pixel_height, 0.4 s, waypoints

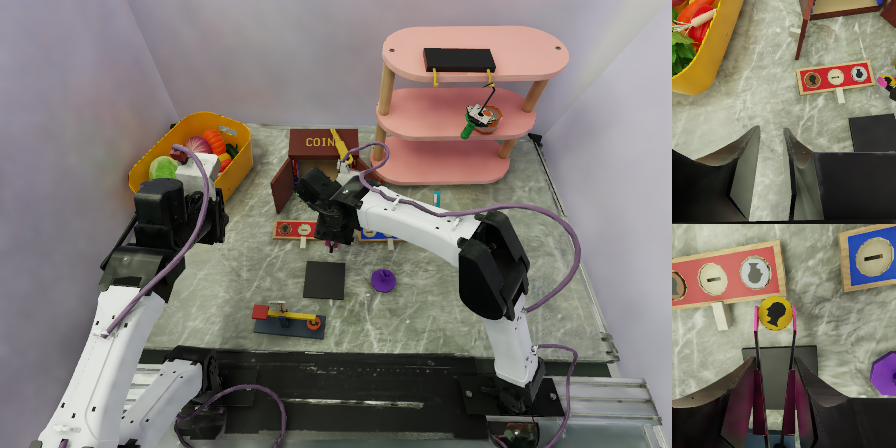R -1 749 464, -3 86 52, 98 13 -15, 30. L -223 613 421, 15 50 85, 99 -1 -17, 18. Camera 846, 1 83 55, 100 -1 0

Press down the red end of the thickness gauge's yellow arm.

R308229080545494485497 L219216233499499500499
